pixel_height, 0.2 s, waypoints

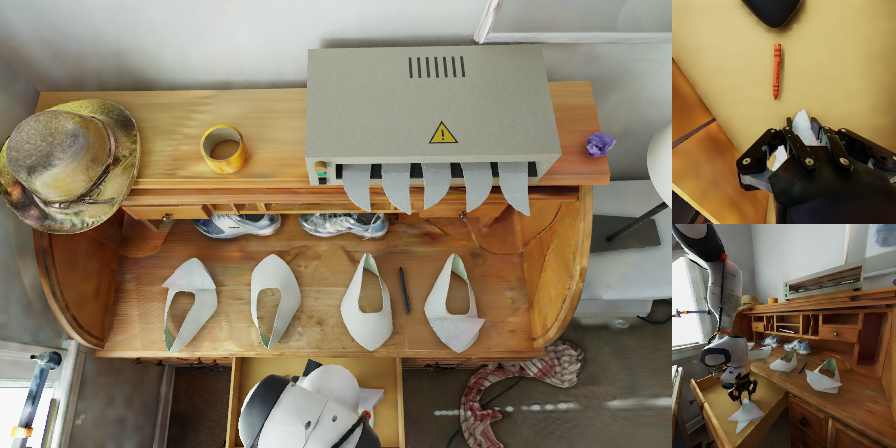R -27 1409 -10, 0 100 0, 36 0 93, 40. Camera 1435, -2 94 34, 100 2 0

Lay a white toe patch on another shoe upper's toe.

R338395035500500500460
